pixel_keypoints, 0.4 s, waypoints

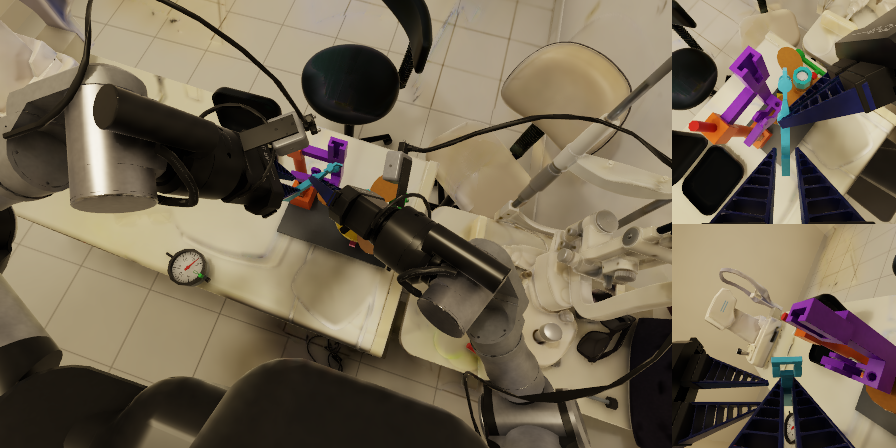R -32 -74 566, -68 -59 44, 52 3 85, 10. L -69 -65 552, 52 3 85, 34 91 -24, 21. Camera 786, 0 -33 -94

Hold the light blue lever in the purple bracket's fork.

R546520493491449501500449483 L388420496458449481449412484
